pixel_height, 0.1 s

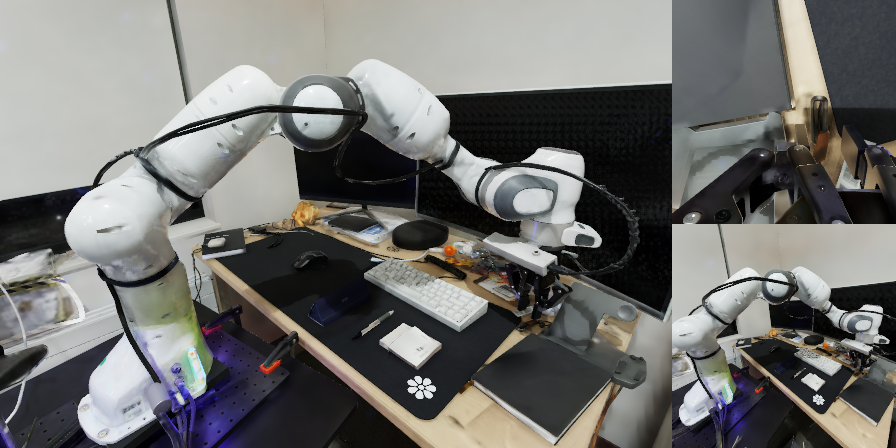R 406 449 607, -1 100 0, -39 -1 92, 31. Camera 502, -2 35 94, 100 5 0

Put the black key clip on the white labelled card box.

R529316032500502499499
